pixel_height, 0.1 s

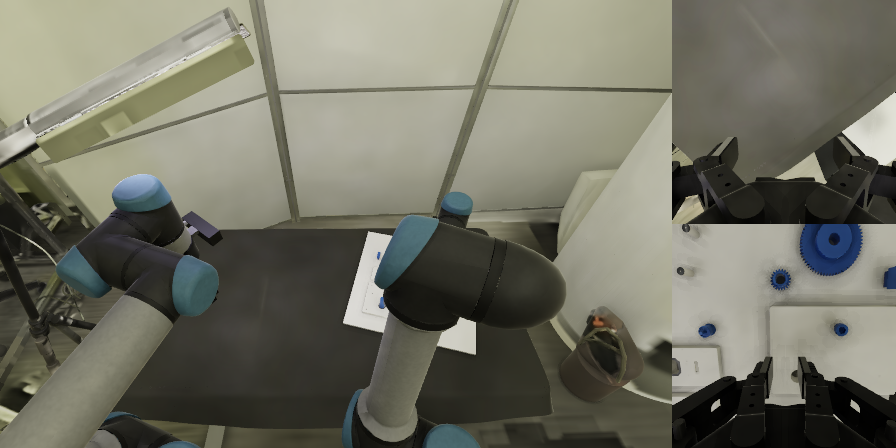R 296 901 653, 0 100 0, 96 0 -26, 24. L -317 650 429, 2 100 2, 78 0 -62, 85. Camera 970, -2 72 69, 100 2 0

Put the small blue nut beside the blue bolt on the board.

R455267061500500500499
